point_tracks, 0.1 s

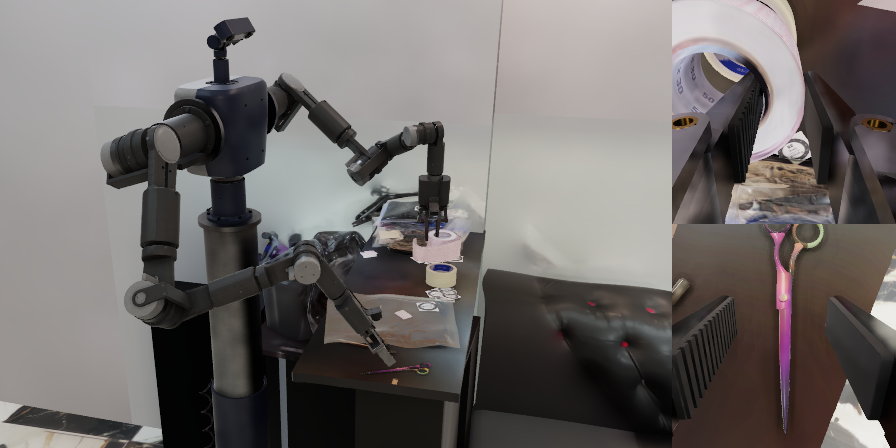R 120 310 1618, 56 74 38, 18 34 -92, 48. L 289 34 2054, 2 87 49, -100 -2 8, 22. Camera 892, 0 -94 -34
0: (359.1, 319.9, 1.572)
1: (383.2, 347.3, 1.649)
2: (390.3, 362.1, 1.586)
10: (433.6, 199.9, 1.995)
11: (424.9, 235.3, 2.055)
12: (438.8, 235.5, 2.052)

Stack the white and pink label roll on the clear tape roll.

0: (358.9, 320.1, 1.572)
1: (383.0, 347.1, 1.651)
2: (390.4, 362.5, 1.585)
10: (433.8, 201.4, 1.997)
11: (426.0, 236.7, 2.057)
12: (437.9, 236.9, 2.054)
